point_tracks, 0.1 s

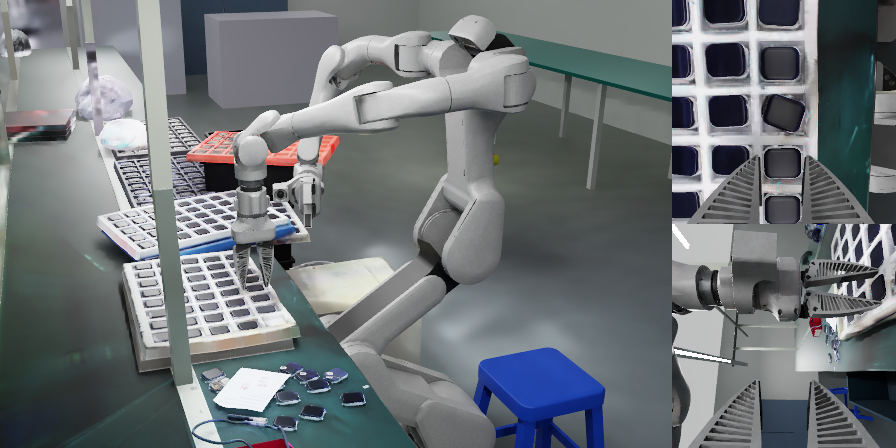R -71 -26 1976, 4 34 -94, 0 94 34, 53. L -197 141 1920, 0 94 34, 95 -11 30, 47. Camera 861, 0 -94 -34
0: (307.6, 198.5, 2.089)
1: (307.5, 199.7, 1.964)
2: (307.9, 227.2, 1.989)
10: (252.9, 236.1, 1.879)
11: (267.9, 280.6, 1.930)
12: (241.0, 284.2, 1.910)

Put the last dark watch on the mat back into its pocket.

0: (307.5, 198.4, 2.089)
1: (307.3, 199.4, 1.964)
2: (307.8, 227.5, 1.989)
10: (252.2, 227.4, 1.871)
11: (267.4, 272.4, 1.922)
12: (240.3, 275.9, 1.902)
